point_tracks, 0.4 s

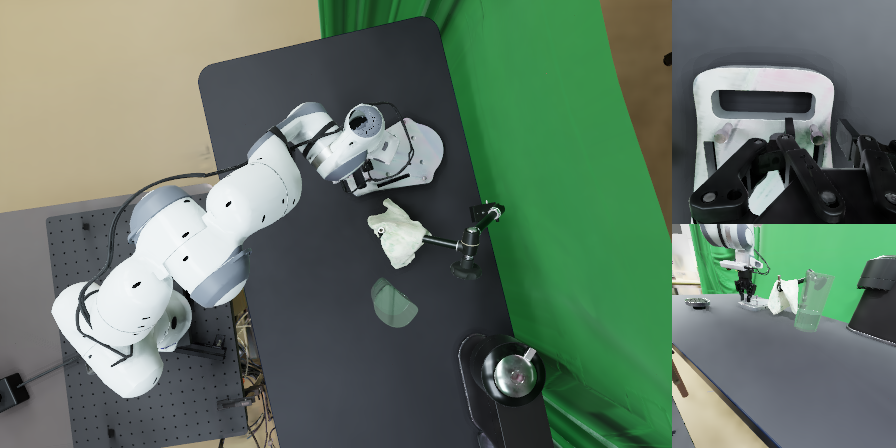R 58 -194 1351, 0 5 100, -35 -94 4, 41. Camera 1379, 0 -4 -100
0: (359.8, 143.0, 1.232)
1: (361.5, 162.7, 1.350)
2: (353.5, 141.8, 1.353)

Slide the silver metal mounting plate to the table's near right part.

0: (360.0, 142.9, 1.231)
1: (359.2, 155.6, 1.351)
2: (356.5, 148.5, 1.352)
